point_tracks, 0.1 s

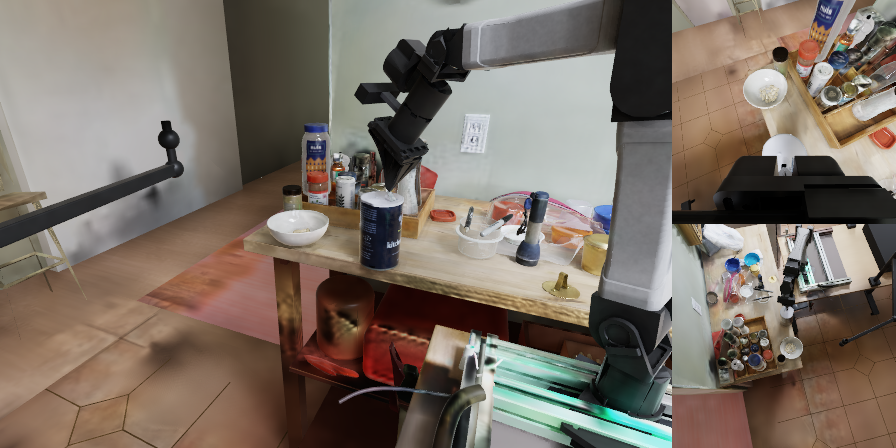R 105 -73 682, -41 59 70, 72 -26 64, 0. Camera 363, 0 -92 -38
0: (428.0, 137.4, 0.598)
1: (387.8, 186.4, 0.675)
2: (394.3, 184.4, 0.688)

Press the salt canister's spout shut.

0: (427.3, 144.4, 0.603)
1: (387.9, 192.8, 0.680)
2: (394.4, 190.6, 0.693)
